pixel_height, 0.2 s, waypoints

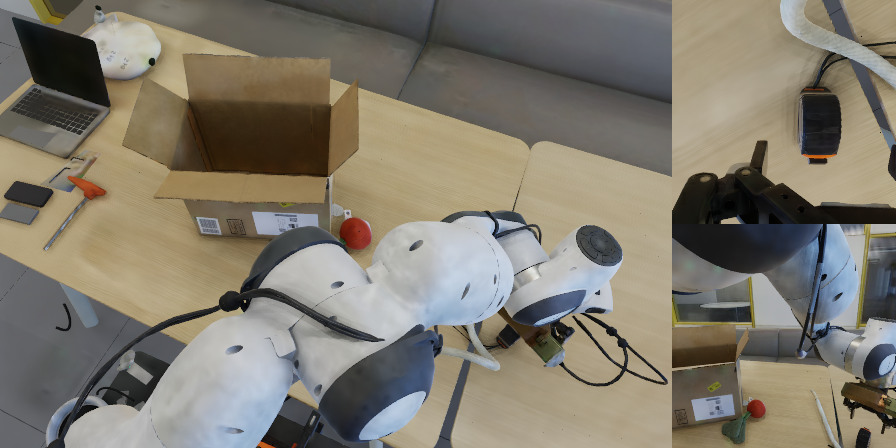R 379 933 348, 1 100 2, -59 -1 81, 84. Camera 1043, 0 85 53, 100 0 0

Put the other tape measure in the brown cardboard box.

R522323108501498502501
